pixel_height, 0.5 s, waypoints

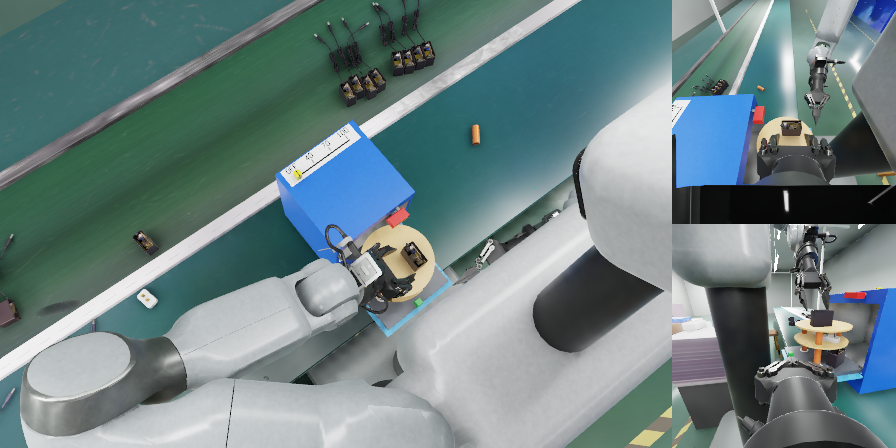R 264 1117 203, -86 24 -46, -47 0 88, 0. L 141 1017 224, 53 77 37, 58 0 -82, 59. Camera 1242, 1 96 28, 100 -1 0

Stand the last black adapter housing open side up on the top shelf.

R456283125500500500500 L376283224481478505501
